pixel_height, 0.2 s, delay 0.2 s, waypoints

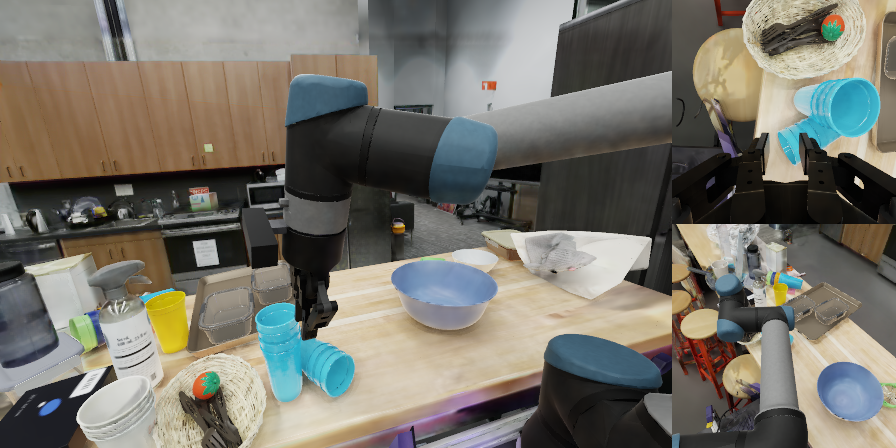R -59 222 335, -19 96 19, -36 -25 90, 28. Camera 435, -2 25 97, 100 7 0

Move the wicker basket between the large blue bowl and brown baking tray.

R275380148515428501501
